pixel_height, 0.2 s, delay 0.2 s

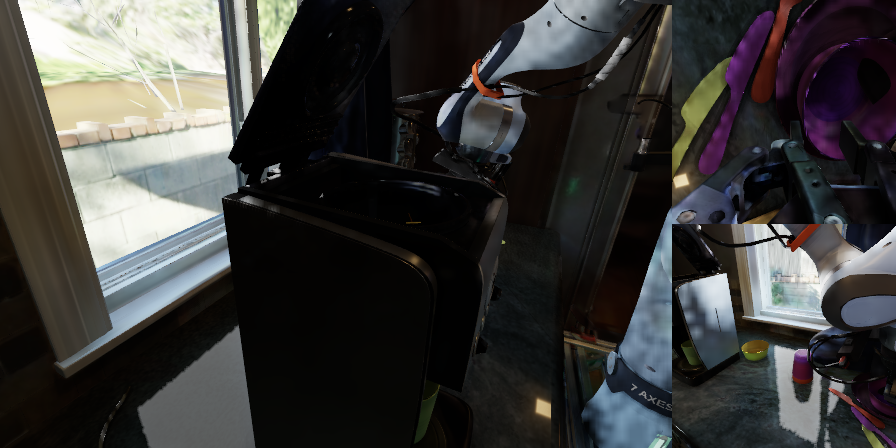R 303 353 920, -21 95 21, -77 -30 57, 34. Camera 446, 0 39 92, 100 0 0

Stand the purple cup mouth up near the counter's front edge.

R444205133506494487554
